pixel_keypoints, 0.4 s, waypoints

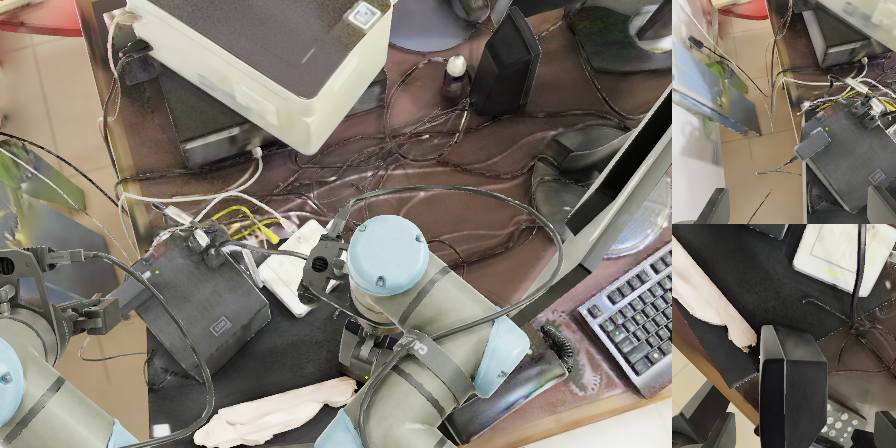R 58 122 1182, 2 29 96, 39 -88 26, 88. L -310 93 1066, -5 -14 99, 99 -11 4, 88. Camera 1461, 0 -34 -94

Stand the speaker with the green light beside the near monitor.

R548628539530712536561604534
